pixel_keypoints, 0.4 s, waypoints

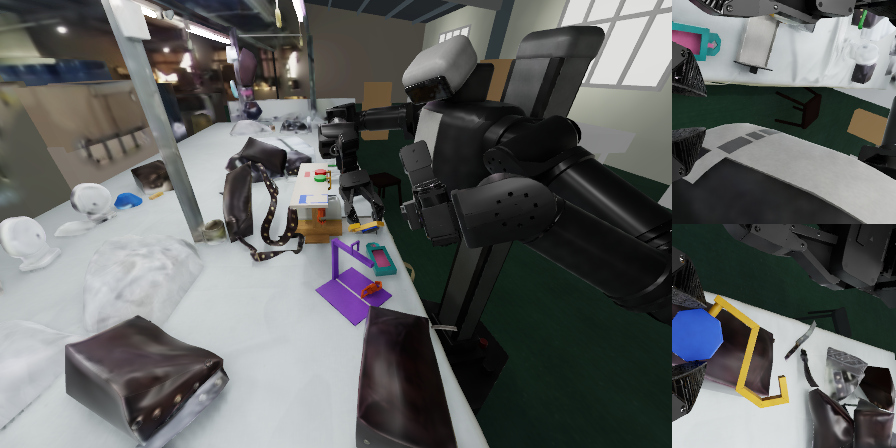R 86 4 651, 25 84 -48, -97 24 -8, 43. L 205 -49 648, 16 -16 97, 93 -30 -20, 24. Camera 662, -1 -86 -52

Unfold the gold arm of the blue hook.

R517442464535496458528498461 L588479500588467500571476500
